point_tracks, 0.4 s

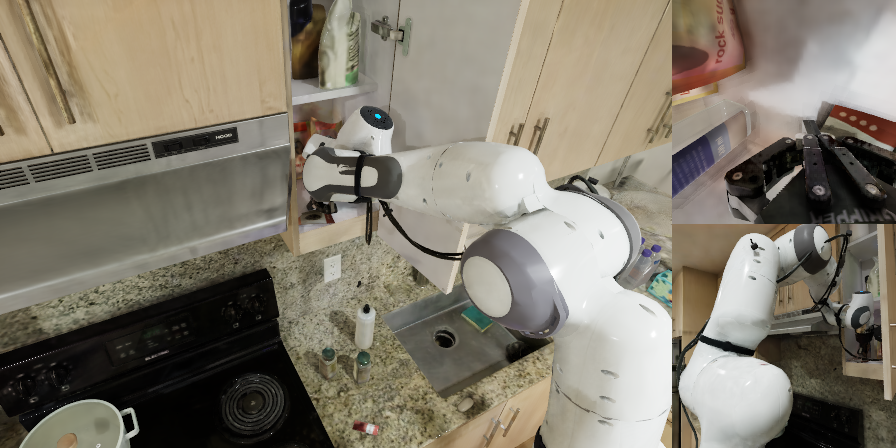R -61 -46 1055, -41 45 79, 38 87 -30, 0. Camera 1282, 1 -79 -61
0: (330.7, 180.2, 0.960)
1: (310.2, 202.2, 1.058)
2: (313.2, 209.1, 1.052)

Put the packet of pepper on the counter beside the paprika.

0: (333.1, 183.4, 0.952)
1: (311.9, 204.3, 1.051)
2: (314.9, 211.5, 1.045)
